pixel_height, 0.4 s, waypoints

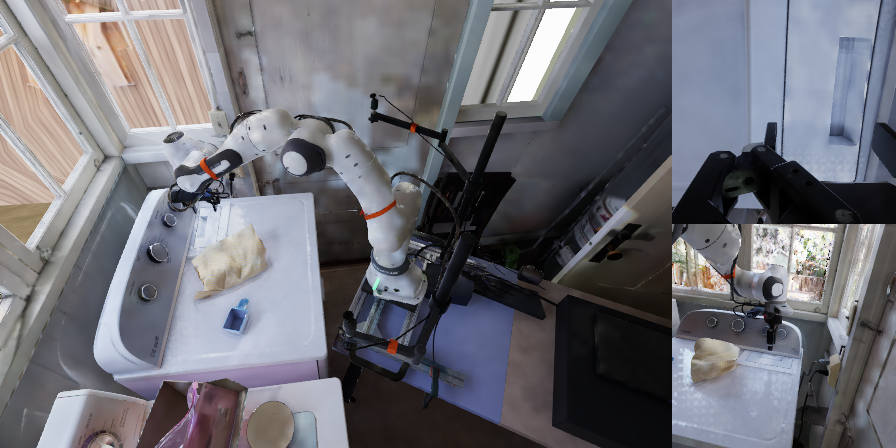R -516 953 886, 0 100 1, -99 0 -14, 73. Camera 1041, 0 76 65, 100 0 0

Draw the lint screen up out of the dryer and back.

R207213081500502500499
